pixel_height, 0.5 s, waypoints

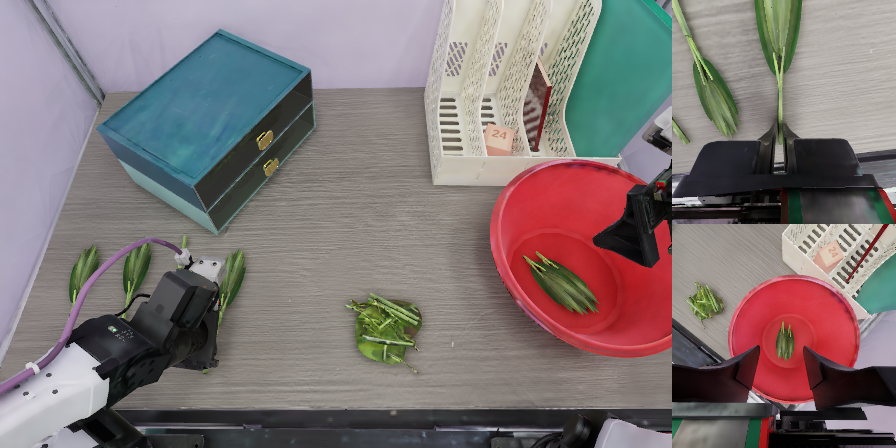R 368 490 284, -47 68 56, 77 1 63, 71. L -217 690 173, 7 90 43, 99 -2 -13, 6. Camera 707, -1 86 50, 100 2 0

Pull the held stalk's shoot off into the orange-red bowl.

R564221241517462498501 L208324099507545510496
